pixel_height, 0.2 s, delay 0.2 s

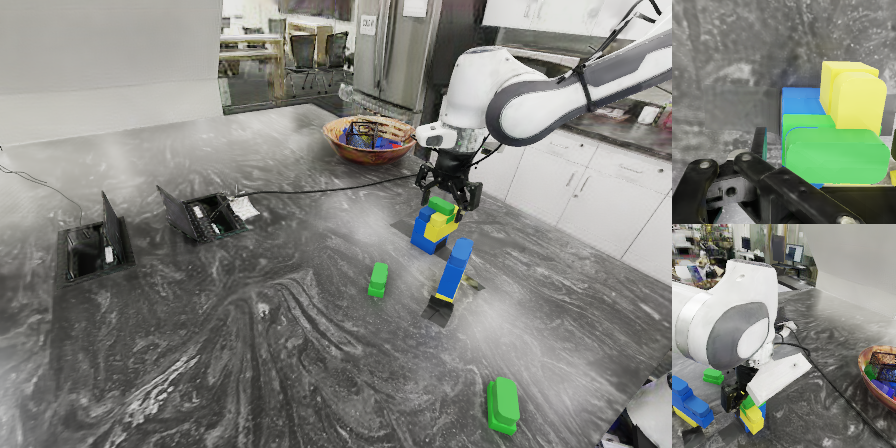R 263 412 639, 0 100 0, 66 0 -75, 88. Camera 497, 2 58 82, 100 -4 0

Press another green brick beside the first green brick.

R444198128500500500500
